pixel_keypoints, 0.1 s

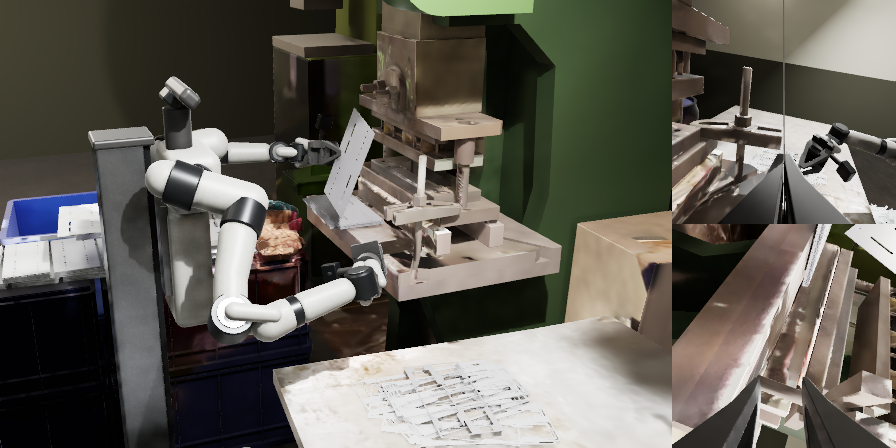R 88 82 1855, 15 -12 98, -23 -97 -9, 26. L 9 -192 2092, 48 8 -87, -87 0 -49, 1. Camera 915, 0 -94 -34

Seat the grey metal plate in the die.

R529549504535550505528519503 L483394500502393501506395499
